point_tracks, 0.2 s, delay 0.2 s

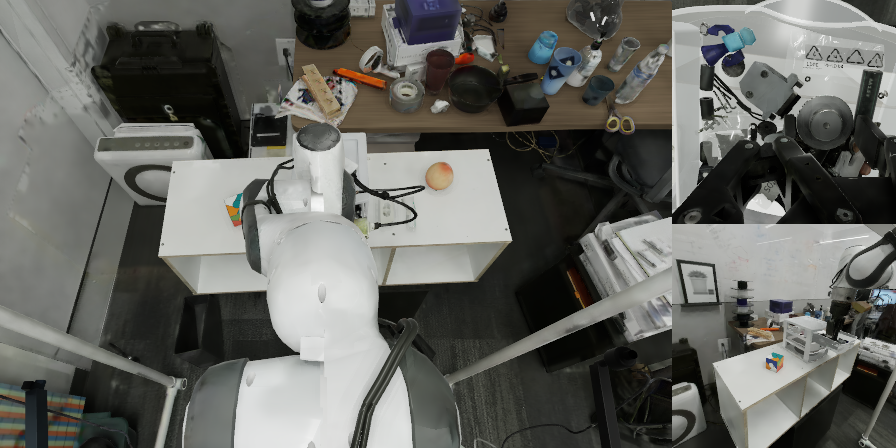R -32 19 974, -1 46 89, -99 14 -9, 50. Camera 1315, 0 -46 -89
0: (321.0, 206.1, 0.868)
1: (337.2, 230.2, 0.977)
2: (306.7, 234.7, 0.971)

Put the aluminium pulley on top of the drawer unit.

0: (319.9, 206.5, 0.867)
1: (327.1, 231.7, 0.975)
2: (315.7, 233.5, 0.973)
